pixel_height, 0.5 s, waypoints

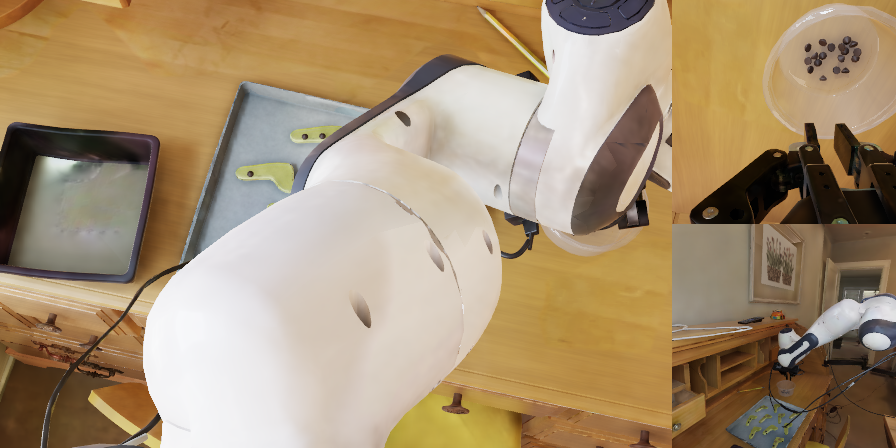R 296 754 327, 37 93 -1, -2 2 100, 16. Camera 843, 0 93 36, 100 0 0

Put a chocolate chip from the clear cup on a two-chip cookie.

R627189084502502500501
